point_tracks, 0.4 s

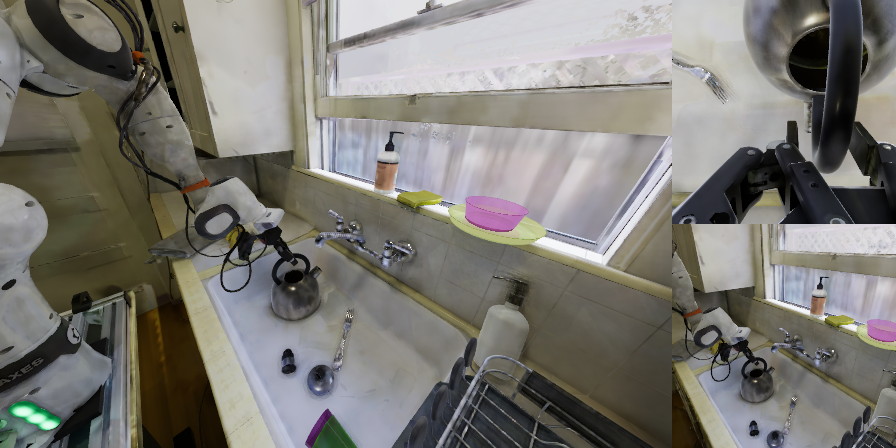R -155 126 766, 46 71 53, -43 -34 84, 42. Camera 500, 1 -89 -46
0: (271.9, 236.4, 0.702)
1: (295.1, 263.4, 0.740)
2: (290.6, 255.1, 0.792)

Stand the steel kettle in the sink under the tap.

0: (270.8, 234.8, 0.700)
1: (293.2, 258.4, 0.757)
2: (291.6, 255.8, 0.774)
